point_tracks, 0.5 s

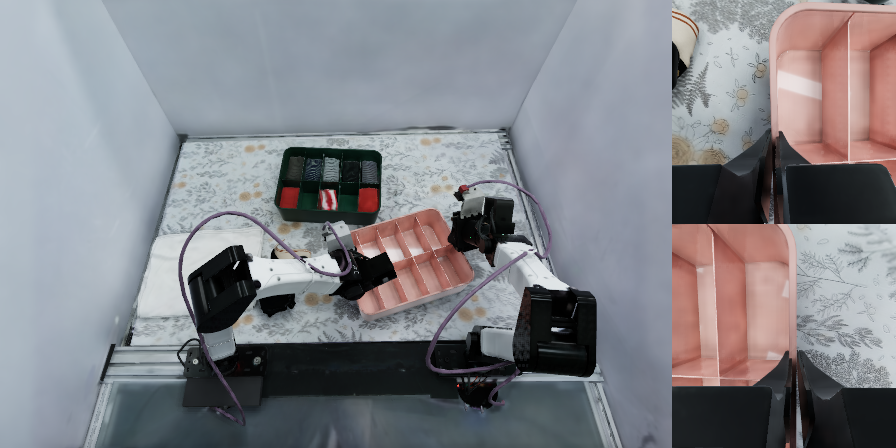R 315 35 1002, -27 -19 94, 95 -22 23, 3. L 24 116 965, -12 -26 96, 95 -32 3, 3. Camera 967, -3 -51 -86
0: (480.5, 248.4, 0.889)
1: (448.4, 238.1, 1.000)
2: (455.8, 236.1, 1.005)
10: (352.5, 287.9, 0.850)
11: (349.3, 266.8, 0.965)
12: (340.9, 269.7, 0.965)

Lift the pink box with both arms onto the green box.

0: (496.4, 219.0, 0.783)
1: (459.1, 210.4, 0.894)
2: (466.3, 208.8, 0.898)
10: (350.2, 261.7, 0.746)
11: (346.8, 242.2, 0.862)
12: (338.7, 245.1, 0.861)
